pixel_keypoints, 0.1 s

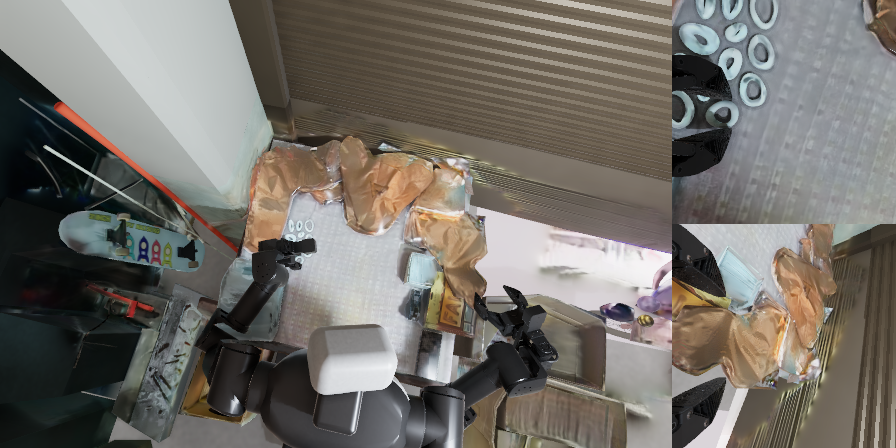R 492 206 1133, -20 -59 78, 97 -21 9, 92. L -143 140 1371, 26 26 93, 9 95 -29, 33. Camera 1368, 0 -29 -96

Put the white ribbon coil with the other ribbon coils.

L452545503464561504463546501
